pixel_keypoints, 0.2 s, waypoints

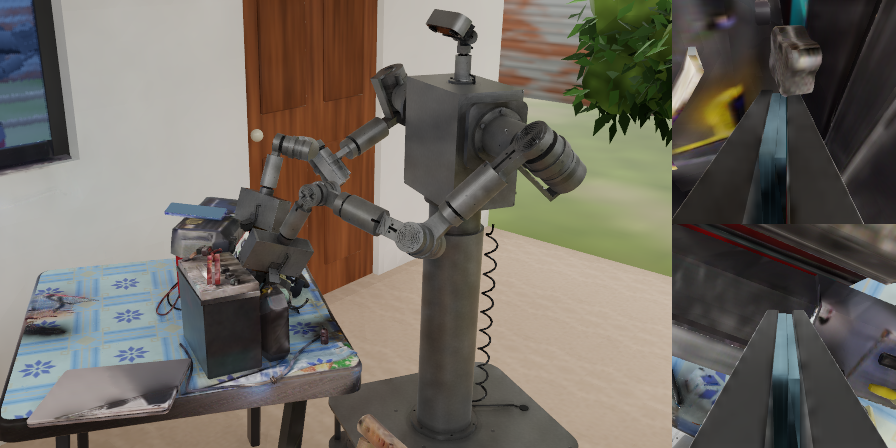R -215 68 1951, -25 96 9, -70 -24 67, 0. L -189 150 1820, -47 76 46, -83 -19 -53, 0. Camera 956, 0 -94 -34

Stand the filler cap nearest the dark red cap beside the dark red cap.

R428472500 L443536500418590500425592500
